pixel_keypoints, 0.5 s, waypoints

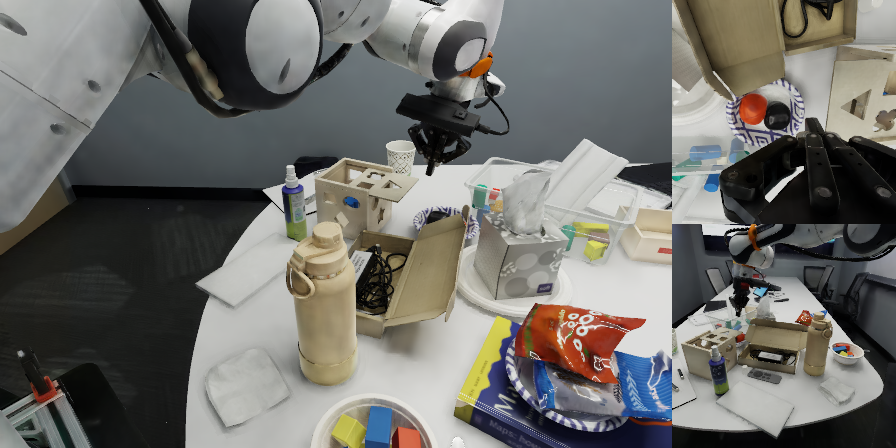R 198 -115 836, -7 73 68, -84 -41 36, 0. Camera 547, -4 -85 -53

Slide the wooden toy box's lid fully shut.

R611340510598419512592415509
